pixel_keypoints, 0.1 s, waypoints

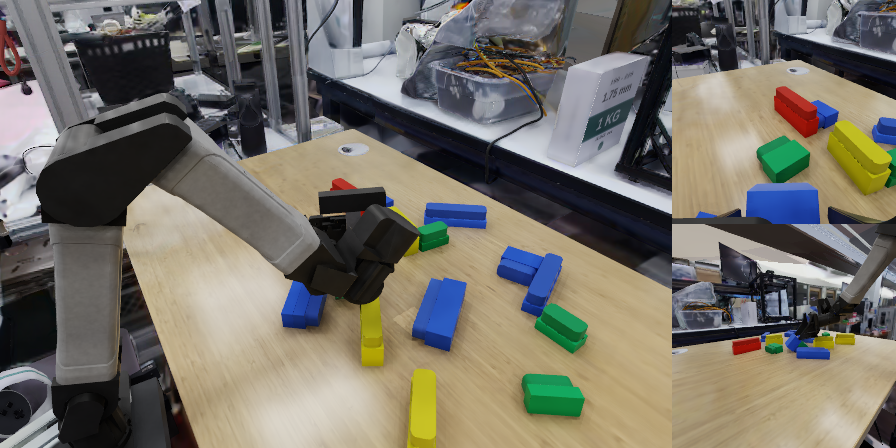R 25 50 725, -5 -35 94, 100 -8 3, 74. Camera 514, -5 -83 -55

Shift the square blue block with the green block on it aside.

R521598521489551518539544518
